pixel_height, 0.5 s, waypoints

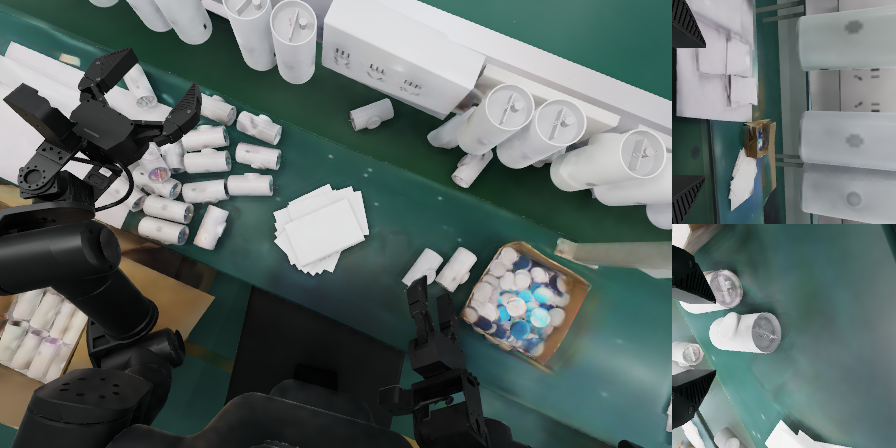R 189 678 -79, 16 71 69, -73 -38 56, 63. L -255 501 287, 45 25 86, 88 2 -47, 108. Camera 764, 0 100 8, 100 0 0

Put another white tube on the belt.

R431293085500500501501
